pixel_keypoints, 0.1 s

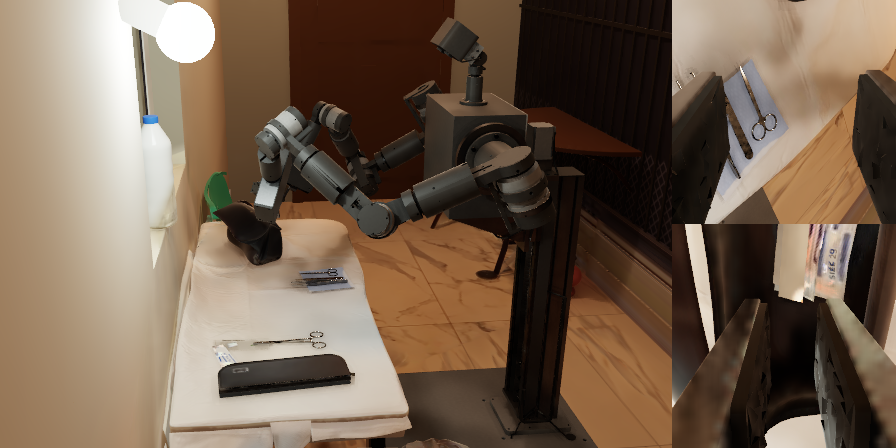R -180 -56 2159, -45 89 9, 77 34 53, 11. L -143 -44 1803, -1 40 92, 23 -89 39, 35. Camera 833, 0 -94 -34

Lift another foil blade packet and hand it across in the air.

R457418500436470501442475499 L438442501444462500439488502
